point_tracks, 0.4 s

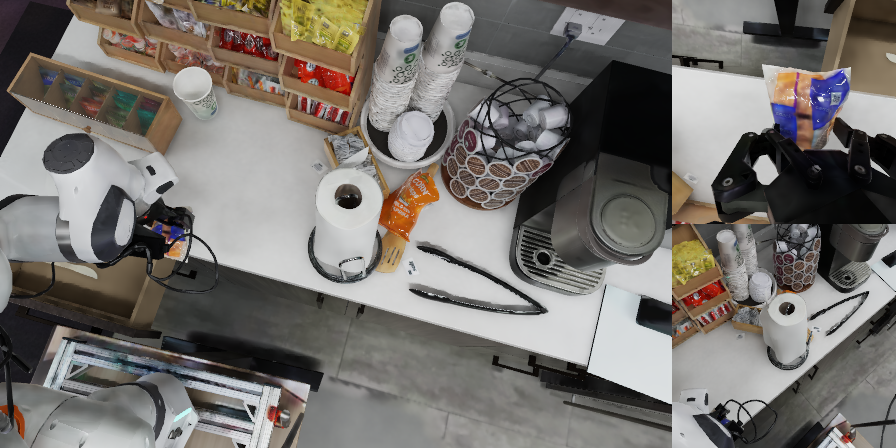R -349 2 920, 4 29 96, -99 -13 8, 74. Camera 1177, 0 -27 -96
0: (143.2, 205.8, 0.805)
1: (191.1, 227.7, 0.916)
2: (148.1, 221.9, 0.924)

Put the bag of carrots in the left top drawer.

0: (80.8, 229.7, 0.824)
1: (121.0, 251.4, 0.935)
2: (96.6, 246.9, 0.936)
